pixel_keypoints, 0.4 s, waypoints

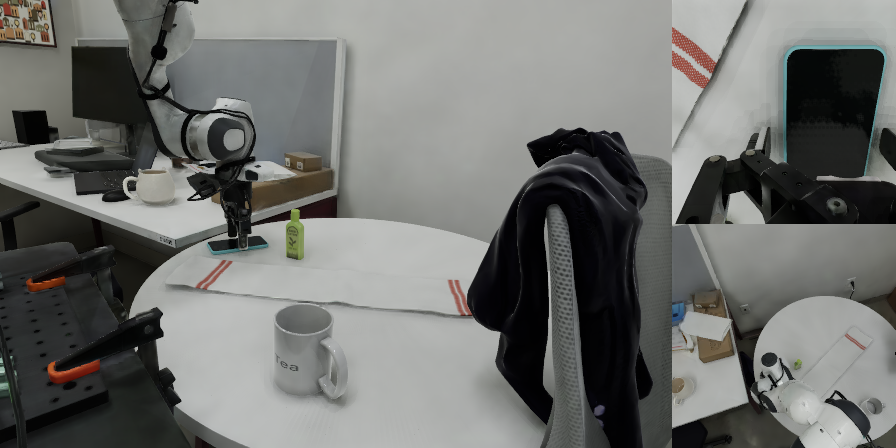R -243 49 1049, -5 95 31, -47 -29 83, 88. Camera 404, 5 -95 -32

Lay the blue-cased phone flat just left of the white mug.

R402460501407537520399523487
